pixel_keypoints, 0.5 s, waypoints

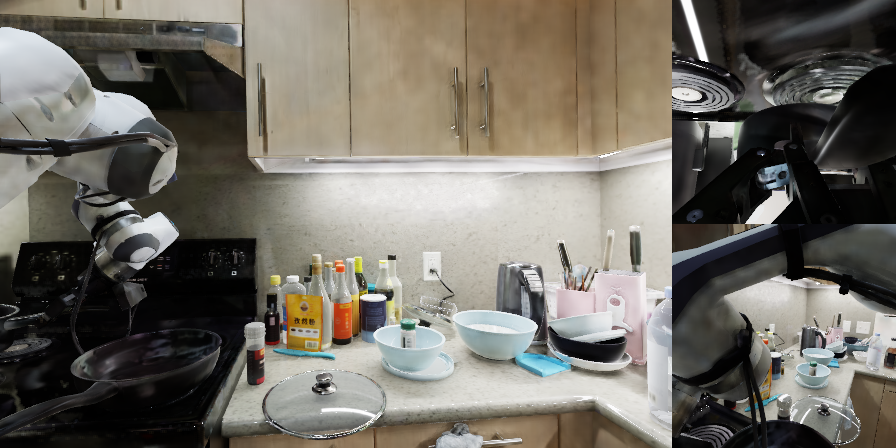R -666 221 746, -73 65 -21, 27 0 -96, 31. Camera 387, -2 -100 -1

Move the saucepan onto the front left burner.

R252601464204656435200660474
